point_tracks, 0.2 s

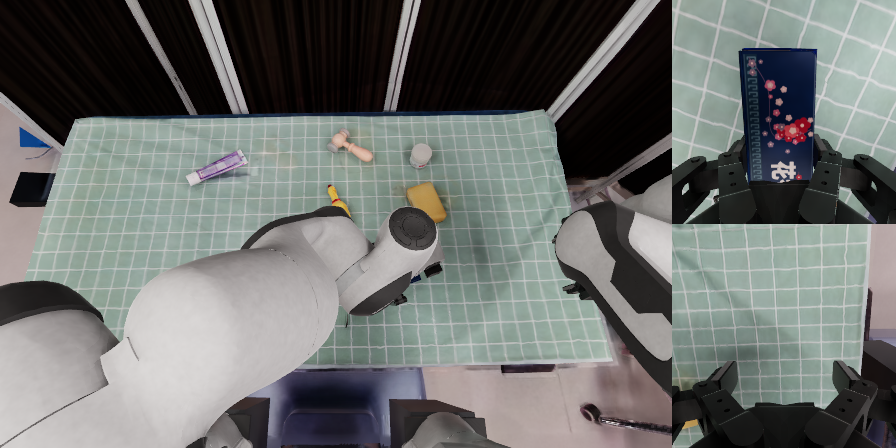R 426 76 677, 0 37 93, -1 93 -37, 85. L 104 127 806, -1 37 93, 34 87 -35, 50. Camera 880, 0 -37 -93
0: (608.8, 244.2, 0.565)
1: (557.8, 237.9, 0.696)
2: (570.3, 292.4, 0.657)
10: (390.8, 267.0, 0.694)
11: (389.0, 296.1, 0.793)
12: (376.7, 266.8, 0.818)

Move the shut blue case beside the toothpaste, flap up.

0: (608.8, 244.2, 0.565)
1: (557.8, 238.0, 0.696)
2: (570.3, 292.3, 0.657)
10: (376.3, 257.2, 0.679)
11: (373.2, 279.4, 0.785)
12: (368.0, 266.5, 0.796)
